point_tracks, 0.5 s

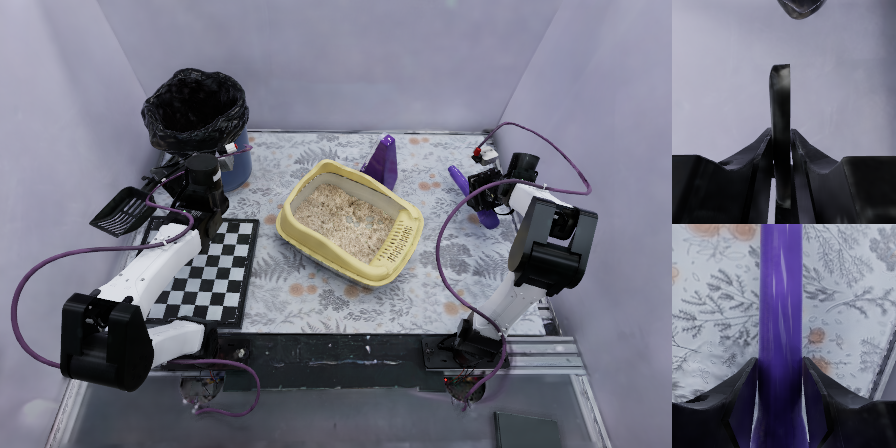R 402 -73 1016, -19 -19 96, 93 -34 12, 34. L -391 -113 786, -67 -53 52, 18 56 81, 12. Camera 887, 2 -54 -84
0: (502.4, 204.7, 0.901)
1: (467.2, 201.9, 1.013)
2: (483.9, 195.7, 1.019)
10: (184.4, 199.8, 0.724)
11: (164.5, 178.1, 0.799)
12: (156.1, 168.3, 0.774)

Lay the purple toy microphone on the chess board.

0: (501.8, 205.1, 0.903)
1: (472.1, 200.5, 1.018)
2: (478.3, 198.3, 1.020)
10: (177.7, 223.7, 0.761)
11: (149.0, 208.0, 0.825)
12: (143.4, 202.8, 0.809)
